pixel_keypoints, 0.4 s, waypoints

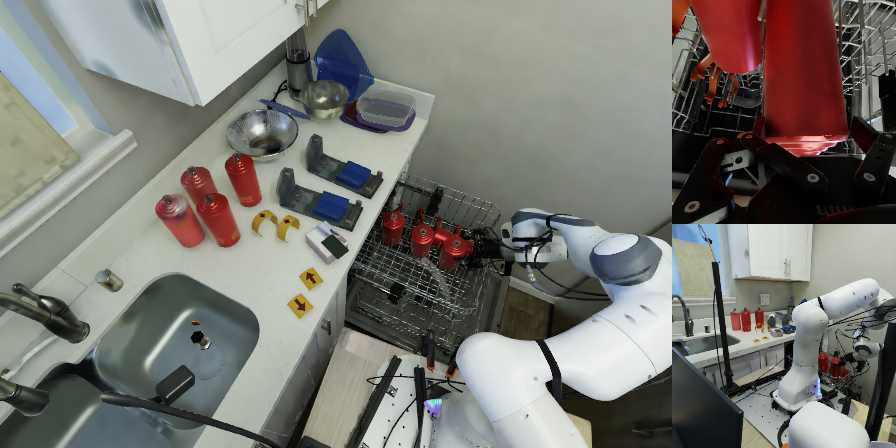R 458 93 1254, -73 5 68, -33 85 -42, 88. Camera 878, 0 -56 -83

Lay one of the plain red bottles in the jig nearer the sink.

R647535511618517509613554511
